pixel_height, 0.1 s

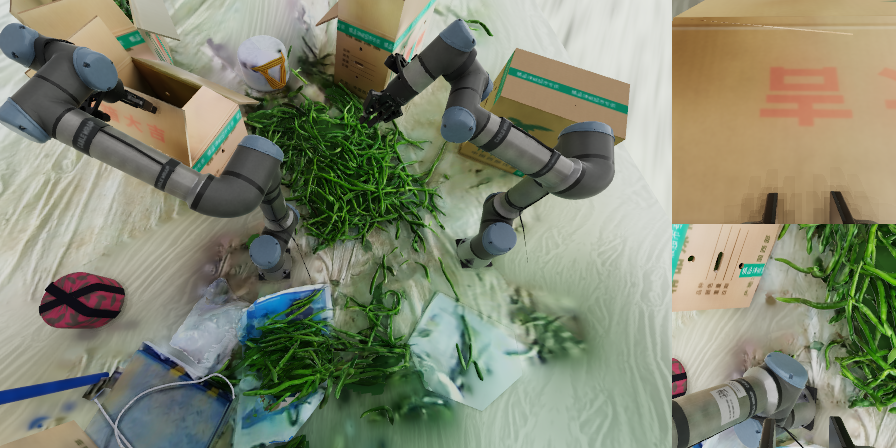R 110 651 596, -61 79 -10, 78 62 13, 33. L -573 670 653, 17 91 38, -91 0 41, 33. Camera 1208, 2 93 37, 100 -3 0

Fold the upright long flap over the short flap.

R367122557500500500499 L155107521497500501499
